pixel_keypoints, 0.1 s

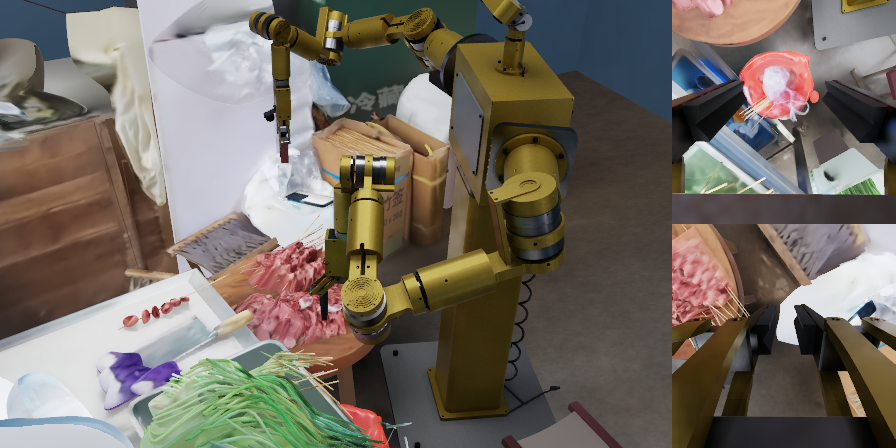R -150 -199 2294, -1 84 55, -16 -54 82, 19. L 20 207 1734, 0 82 57, 100 5 -8, 77. Camera 1369, 0 -83 -56

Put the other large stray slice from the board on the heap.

R447342500449402502448394498 L509576498533643498486638499
